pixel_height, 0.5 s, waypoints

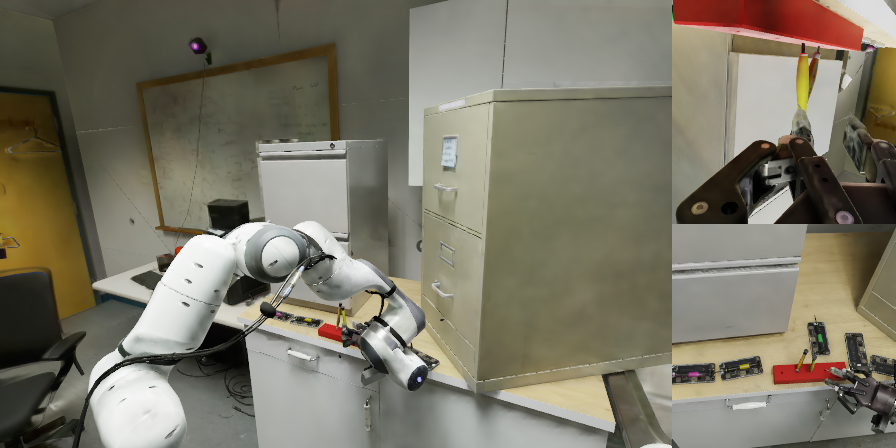R 14 586 1012, -44 9 89, -89 7 -45, 34. Camera 669, -1 23 97, 100 4 0

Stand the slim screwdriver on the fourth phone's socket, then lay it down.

R353330069499501496499
